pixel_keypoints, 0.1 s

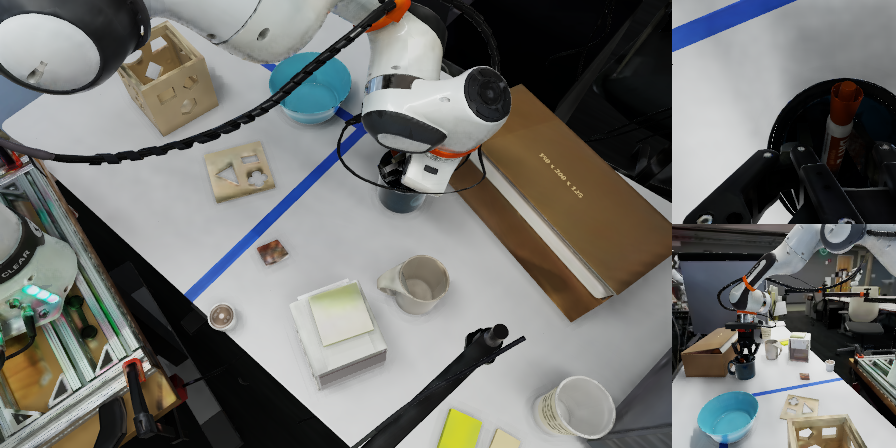R 121 -102 907, -18 15 97, 88 -41 23, 34. Camera 842, 0 -46 -89

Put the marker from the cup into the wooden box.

R588392511555429510576414508
